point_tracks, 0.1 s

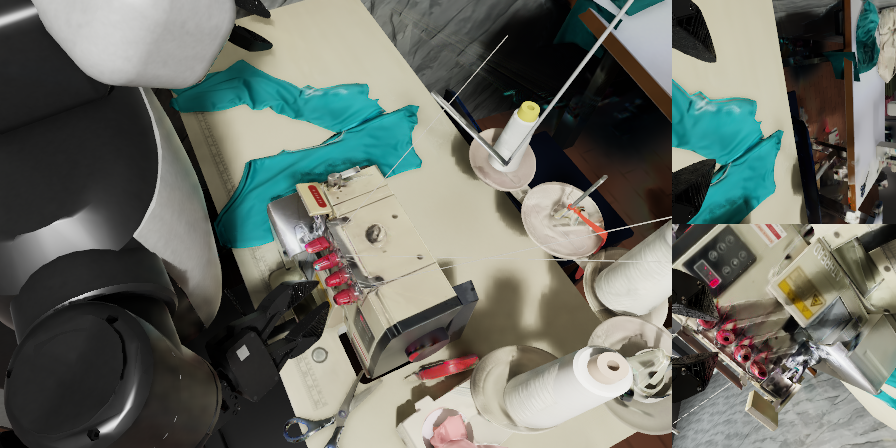R -26 101 685, 65 -50 57, -38 -87 -33, 32. L -124 -384 989, 82 23 52, 11 83 -54, 92. Camera 834, 0 -51 -86
0: (253.3, 352.4, 0.617)
1: (324.7, 311.3, 0.694)
2: (310.2, 281.0, 0.677)
10: (217.7, 5.4, 0.926)
11: (275.5, 50.9, 0.959)
12: (273.0, 16.0, 1.019)

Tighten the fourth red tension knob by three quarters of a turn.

0: (253.9, 358.2, 0.613)
1: (326.5, 318.4, 0.690)
2: (312.4, 287.4, 0.674)
